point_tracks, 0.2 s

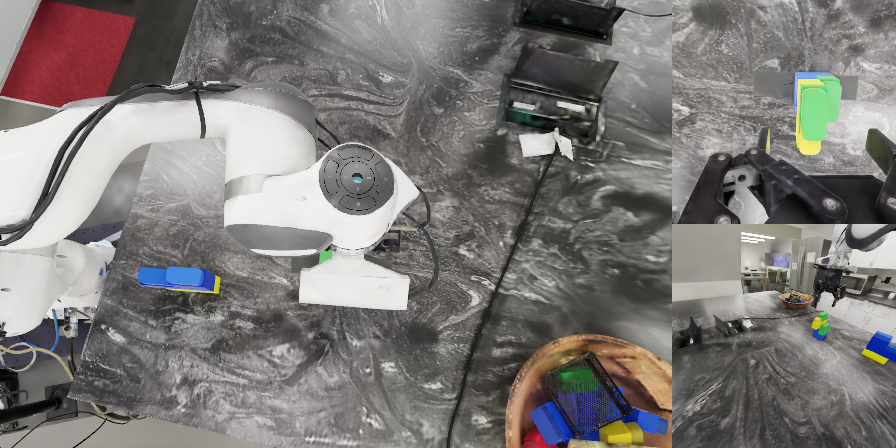R 21 36 772, 1 23 97, -100 -8 3, 88. Camera 961, 0 -23 -97
0: (350.4, 230.1, 0.655)
1: (382.7, 249.0, 0.770)
2: (315.7, 243.7, 0.773)

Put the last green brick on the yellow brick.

0: (348.8, 230.1, 0.655)
1: (379.9, 249.1, 0.771)
2: (312.9, 243.5, 0.772)
